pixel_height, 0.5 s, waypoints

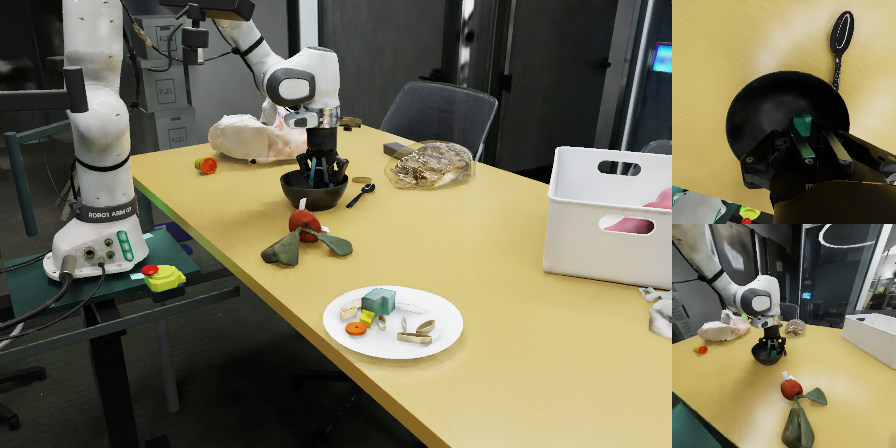R -36 502 1396, 0 100 0, 88 0 -48, 29. Camera 540, 0 39 92, 100 1 0

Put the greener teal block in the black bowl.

R323191038500500500513
